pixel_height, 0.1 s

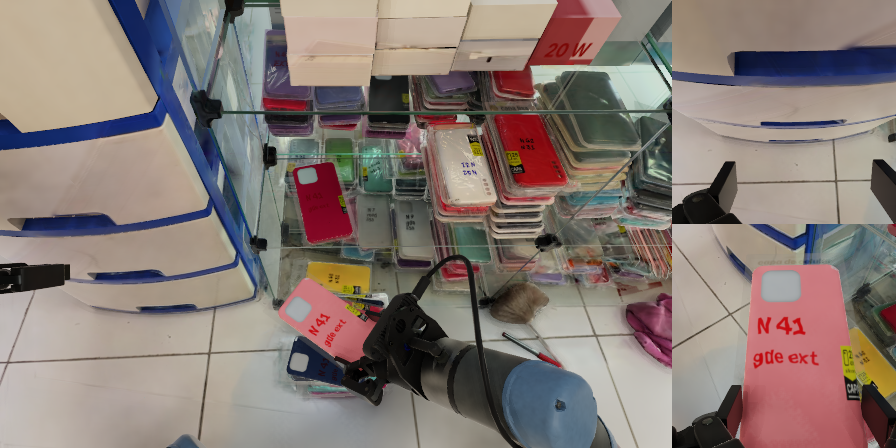R 30 600 139, -55 74 39, 57 0 82, 80. L -415 490 201, 0 88 47, 100 -2 4, 88. Camera 916, 0 87 50, 100 0 0

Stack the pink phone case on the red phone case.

R364314371500517500490
